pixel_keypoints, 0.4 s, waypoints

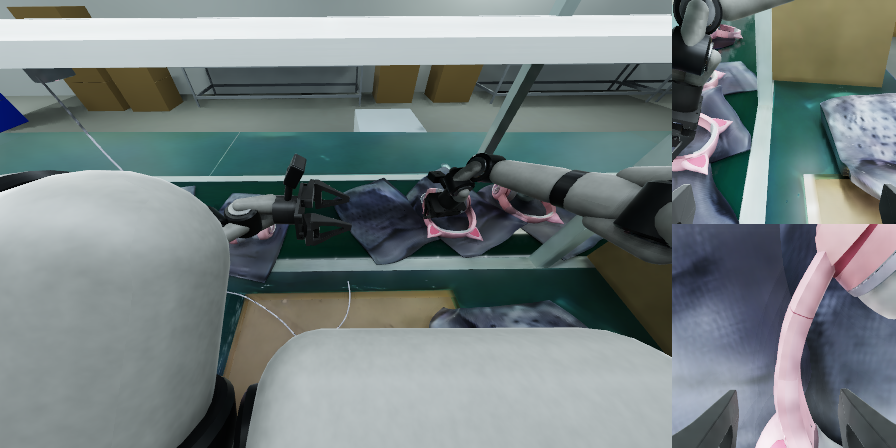R 318 -30 703, -9 42 90, 98 -10 15, 44. L 17 -24 420, 100 3 3, 0 71 -70, 79. Base. Camera 552, 0 -69 -72

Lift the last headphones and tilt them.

R609462549580491541600487542 L448479501509512497508458506 B500501500
